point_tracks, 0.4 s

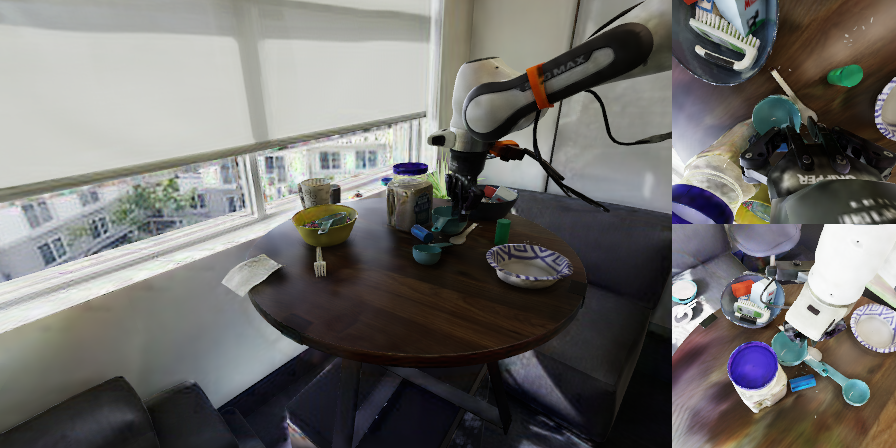R 305 -23 835, 6 87 48, 20 46 -86, 30. Camera 374, -7 -93 -37
0: (465.6, 168.3, 0.777)
1: (454.4, 210.3, 0.856)
2: (464.7, 219.2, 0.813)

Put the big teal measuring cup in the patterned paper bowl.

0: (465.9, 174.4, 0.781)
1: (454.0, 215.1, 0.862)
2: (464.1, 224.5, 0.819)
